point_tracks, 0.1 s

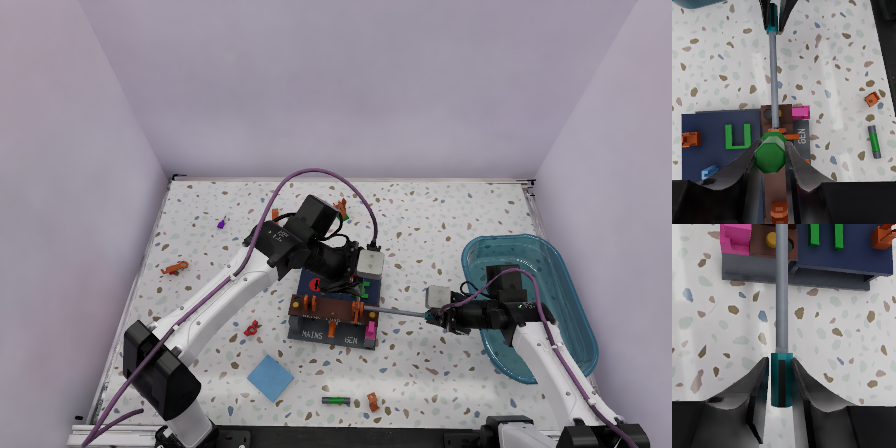R 209 203 907, -77 11 63, 14 -93 33, 17. L 46 126 827, 78 42 47, -17 85 -49, 18. Camera 996, -1 -56 -83
0: (484.7, 317.6, 0.832)
1: (429.9, 324.3, 0.901)
2: (430.9, 307.4, 0.913)
10: (310.6, 264.1, 0.771)
11: (357.3, 295.5, 0.818)
12: (359.9, 278.1, 0.836)

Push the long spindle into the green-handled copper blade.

0: (480.8, 317.0, 0.832)
1: (426.5, 319.9, 0.904)
2: (427.1, 310.8, 0.911)
10: (310.6, 264.1, 0.771)
11: (357.9, 291.3, 0.822)
12: (359.3, 282.1, 0.832)
